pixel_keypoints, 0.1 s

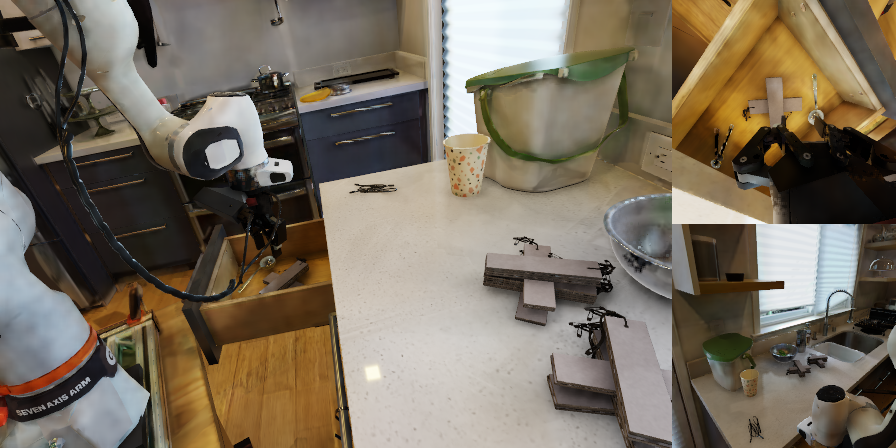R -154 57 831, 11 84 53, -76 -27 60, 55. Camera 369, -17 -85 -49

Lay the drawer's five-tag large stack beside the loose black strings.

R425472481450551473428534484
